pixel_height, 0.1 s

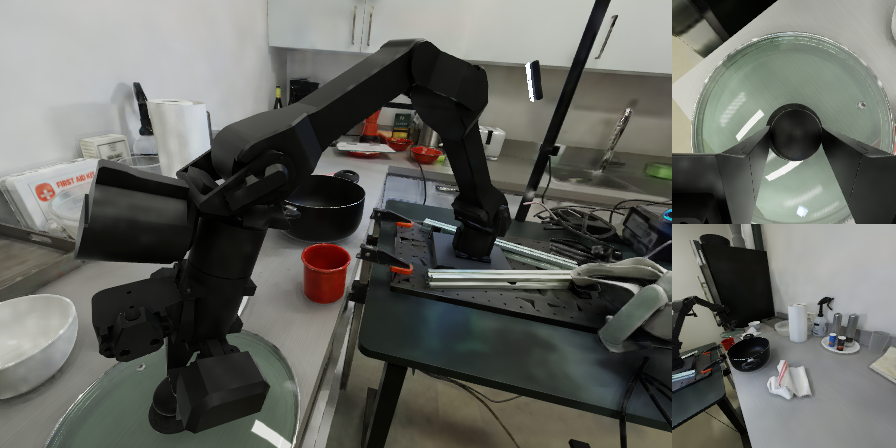R -134 295 190, -30 93 -23, -60 1 80, 41. Camera 377, 4 45 89, 100 -8 0

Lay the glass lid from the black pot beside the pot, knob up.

R176418064501497501459
